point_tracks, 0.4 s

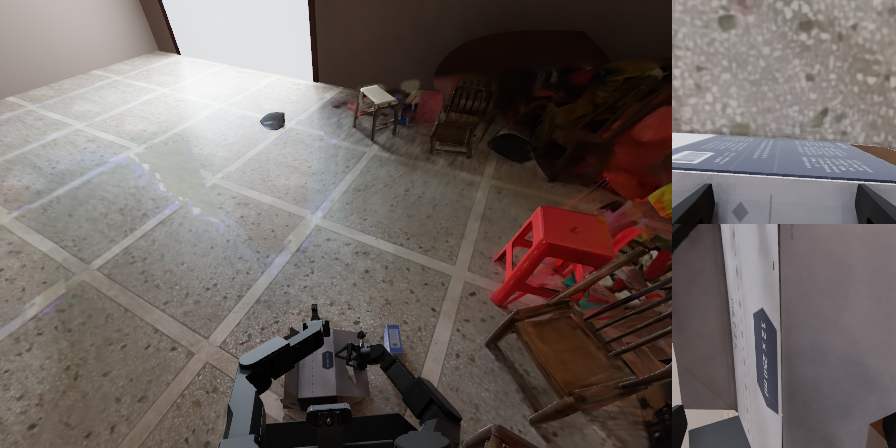R 29 573 1247, -90 28 33, 43 63 64, 99. L -88 486 1337, -4 39 92, 99 -9 8, 69. Camera 1464, -1 -70 -71
0: (369.4, 355.2, 1.207)
1: (336.8, 354.1, 1.208)
2: (348.6, 363.4, 1.285)
10: (316.1, 329.0, 1.227)
11: (326.5, 329.5, 1.340)
12: (307.0, 331.8, 1.333)

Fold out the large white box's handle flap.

0: (362.1, 354.9, 1.171)
1: (330.1, 357.5, 1.201)
2: (349.2, 363.9, 1.267)
10: (316.0, 330.6, 1.229)
11: (326.5, 331.9, 1.341)
12: (306.8, 334.0, 1.334)
